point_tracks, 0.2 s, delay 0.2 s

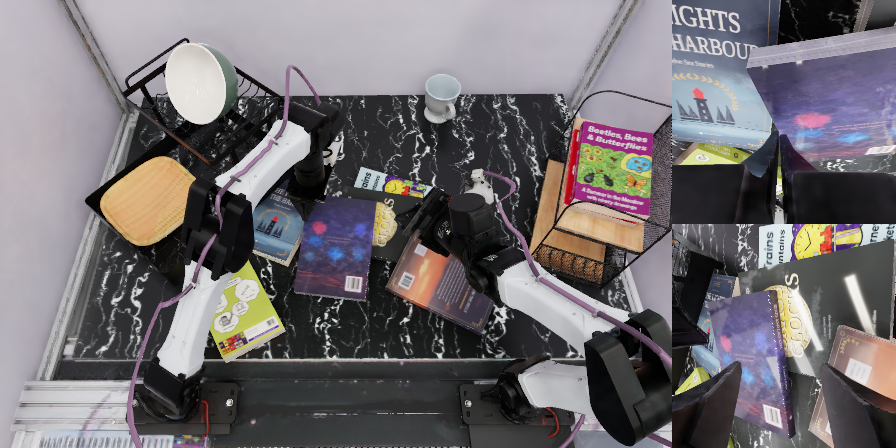R 152 -1 974, -32 -43 85, 77 41 49, 63. L -61 -22 1050, 2 49 87, 95 26 -17, 0. Camera 975, -1 -50 -86
0: (444.5, 252.7, 0.872)
1: (398.6, 214.8, 0.953)
2: (428.2, 232.1, 0.994)
10: (302.8, 181.6, 0.945)
11: (311.6, 214.8, 1.048)
12: (302.7, 212.4, 1.051)

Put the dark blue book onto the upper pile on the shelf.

0: (435.1, 260.6, 0.889)
1: (385.0, 222.1, 0.956)
2: (410.1, 238.7, 1.007)
